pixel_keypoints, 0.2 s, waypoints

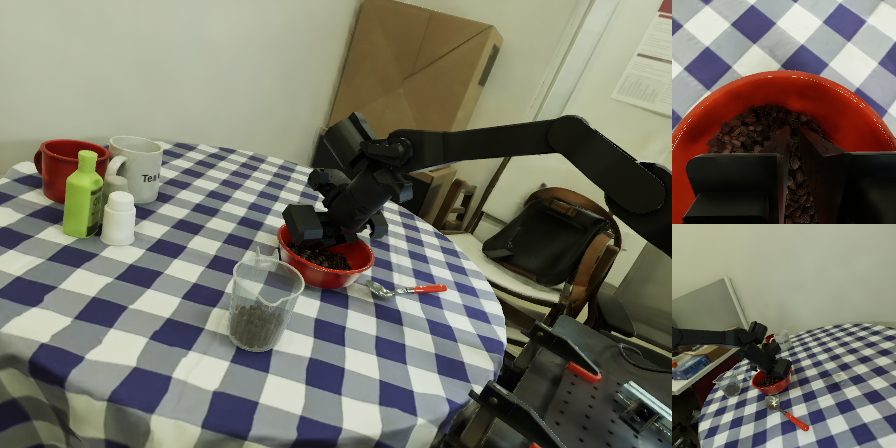R -33 37 685, -53 54 65, 76 -4 65, 7. Camera 338, 29 -88 -38

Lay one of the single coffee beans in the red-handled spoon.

R521472499477533503486531497
